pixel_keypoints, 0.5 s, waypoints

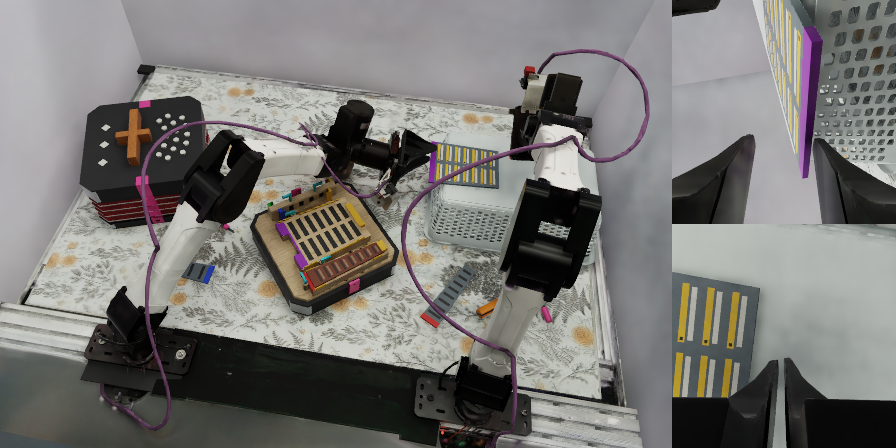R 365 -147 1112, 2 -17 99, 100 3 -2, 3. L 192 -144 1158, 96 24 12, -23 52 82, 33. Camera 988, 1 -57 -82

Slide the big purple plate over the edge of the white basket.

R699395500676391500684392500 L544383508592418511603392507
